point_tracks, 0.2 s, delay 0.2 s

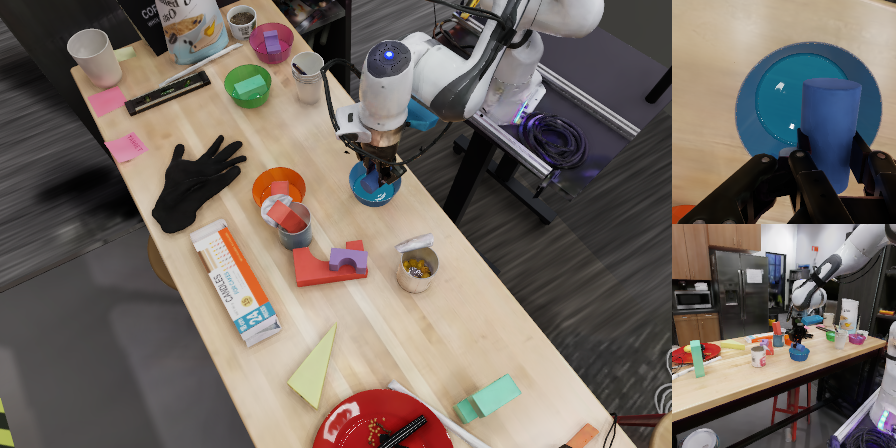R 88 -103 1058, 1 46 89, 69 64 -34, 31. Camera 976, 0 -45 -89
0: (380.0, 143.3, 0.951)
1: (367.9, 170.0, 1.066)
2: (384.7, 184.0, 1.049)

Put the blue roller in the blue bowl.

0: (376.8, 139.8, 0.950)
1: (369.5, 170.3, 1.060)
2: (376.1, 175.9, 1.054)
